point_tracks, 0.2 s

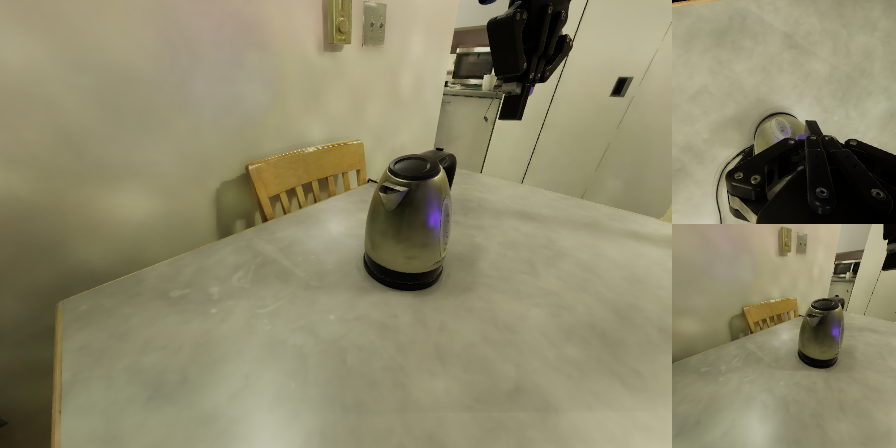R 208 -135 314, -9 95 31, -88 8 -47, 0. Camera 363, -1 -86 -52
0: (546.9, -15.9, 0.277)
1: (517.8, 110.2, 0.319)
2: (508.2, 108.0, 0.309)

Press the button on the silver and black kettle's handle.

0: (522.7, -7.8, 0.310)
1: (497.6, 105.6, 0.355)
2: (488.7, 103.6, 0.345)
